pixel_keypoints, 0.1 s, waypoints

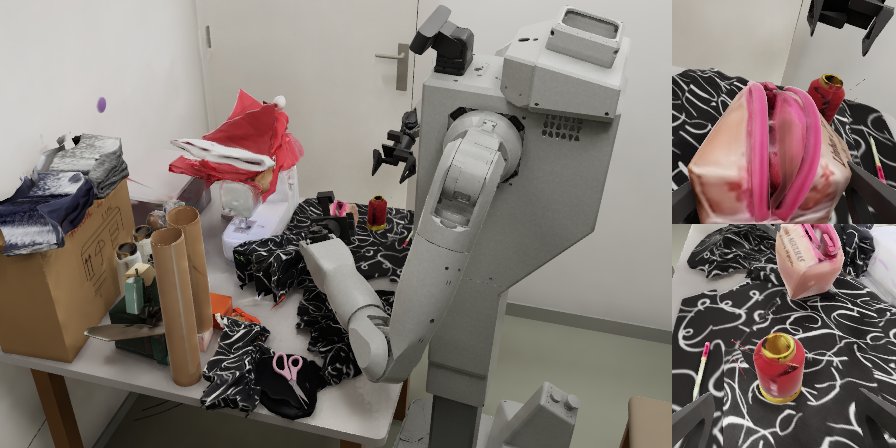R 157 -146 2313, -41 80 -43, -89 -26 37, 89. L 9 -11 2127, 27 -29 92, 95 -7 -30, 75. Camera 1323, 0 -83 -56

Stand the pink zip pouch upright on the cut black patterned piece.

R566384500569435499534421501 L490513526511495528492495522
